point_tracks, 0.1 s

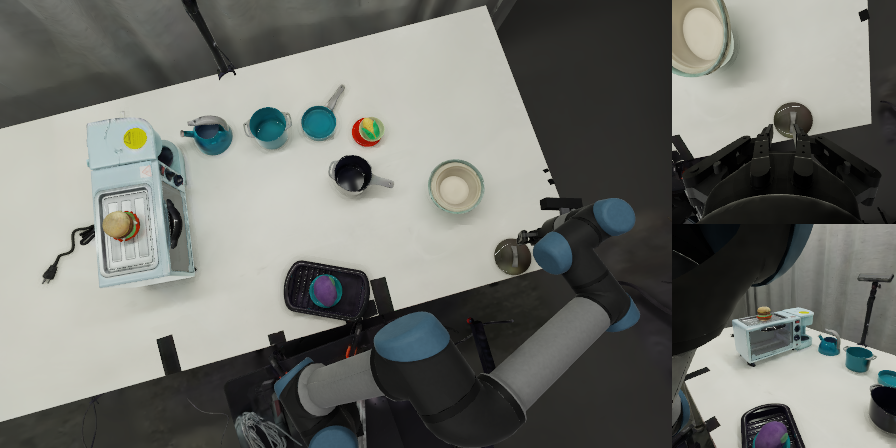R 533 47 1007, -8 22 97, 100 2 8, 32. Camera 1138, 0 -16 -99
0: (558.1, 232.4, 0.890)
1: (519.7, 240.7, 1.005)
2: (537.7, 241.1, 1.009)

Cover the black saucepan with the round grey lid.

0: (574.0, 244.1, 0.904)
1: (530.9, 250.7, 1.014)
2: (547.5, 251.3, 1.024)
